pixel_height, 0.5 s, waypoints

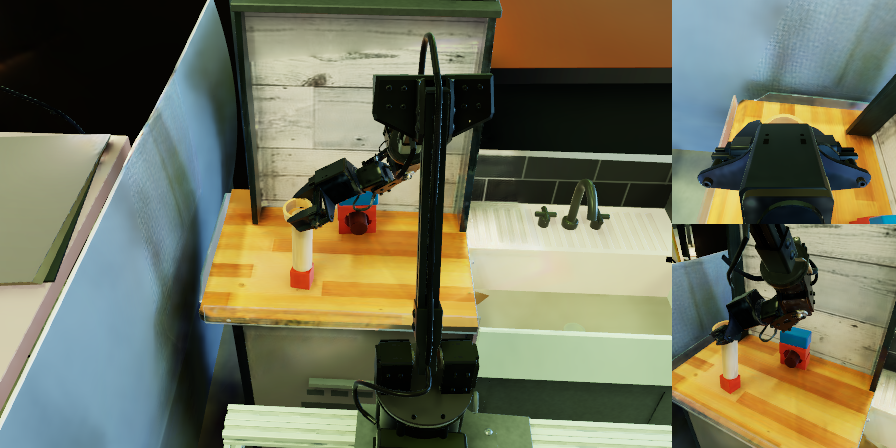R -51 590 715, -85 52 4, 0 -8 100, 40. Camera 723, 0 65 76, 100 0 0

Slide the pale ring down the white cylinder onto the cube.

R303241082492501493513
